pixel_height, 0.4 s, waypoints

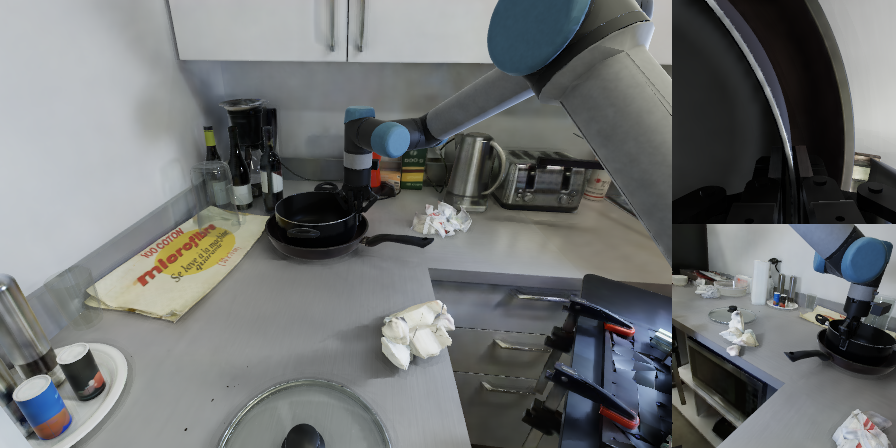R 60 410 845, 0 100 0, 95 0 -30, 4. Camera 504, 0 45 89, 100 -1 0

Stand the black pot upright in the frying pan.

R356217094500500500499
